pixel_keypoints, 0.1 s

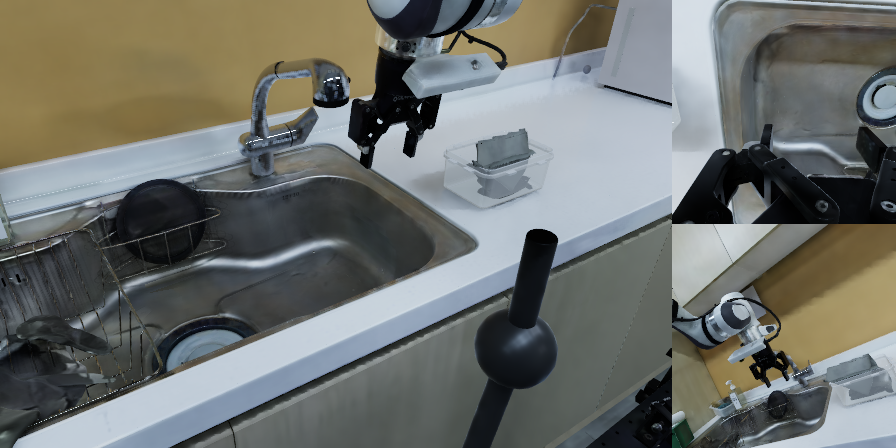R 78 -99 790, -9 79 60, -84 27 -48, 77. Camera 759, 0 -85 -53

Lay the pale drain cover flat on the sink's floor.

R519334473542436472484462472
